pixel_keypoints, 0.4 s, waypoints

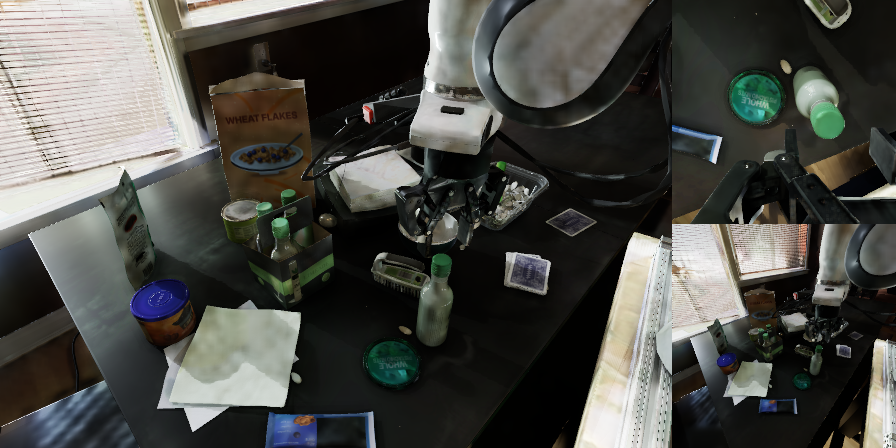R 142 25 528, 5 80 60, 94 -23 24, 56. Camera 540, -5 -80 -60

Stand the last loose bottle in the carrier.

R614457561578576554628555555
